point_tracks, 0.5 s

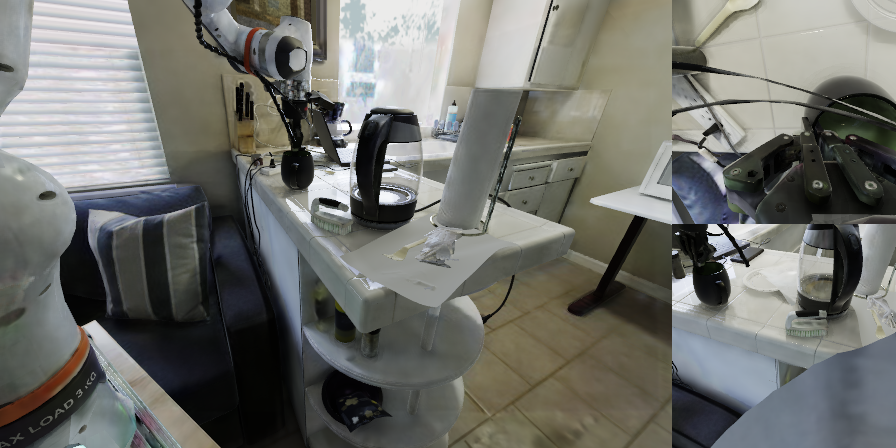R -131 -222 867, -9 81 58, 31 57 -76, 6. Camera 579, 2 -91 -42
0: (294.6, 114.4, 0.797)
1: (293.8, 152.4, 0.877)
2: (295.4, 155.5, 0.857)

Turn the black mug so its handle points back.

0: (294.2, 114.0, 0.797)
1: (292.8, 150.6, 0.885)
2: (295.8, 156.6, 0.848)
